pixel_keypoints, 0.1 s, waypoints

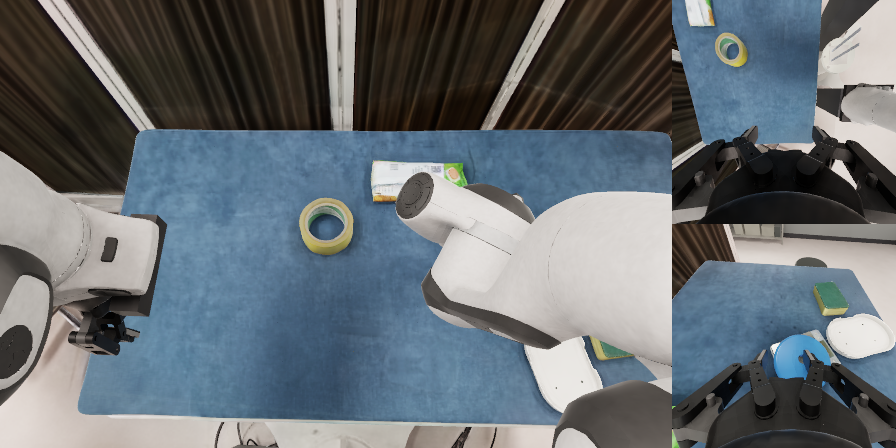R 328 62 816, 68 31 66, -1 91 -42, 55. L -243 88 542, 2 37 93, -4 93 -37, 85. Camera 849, -2 -36 -93

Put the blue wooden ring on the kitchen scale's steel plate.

R647508424673508435682569432
